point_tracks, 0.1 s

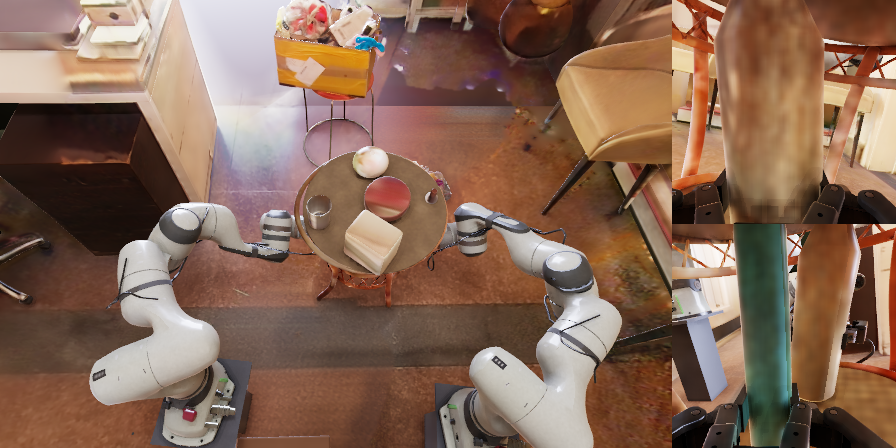R 189 83 1392, -98 17 -2, -15 -76 64, 34. L 76 38 1397, 99 12 -11, -16 72 -68, 65. Camera 1568, 2 -50 -86
0: (420.8, 241.1, 1.394)
1: (390.0, 252.9, 1.375)
2: (386.6, 241.0, 1.409)
10: (324.5, 230.5, 1.410)
11: (355.4, 243.4, 1.368)
12: (358.4, 226.1, 1.426)

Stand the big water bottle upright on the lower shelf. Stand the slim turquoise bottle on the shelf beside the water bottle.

0: (420.2, 241.5, 1.396)
1: (388.7, 250.6, 1.388)
2: (387.2, 246.0, 1.400)
10: (328.0, 231.2, 1.409)
11: (359.9, 239.9, 1.385)
12: (361.2, 230.1, 1.414)
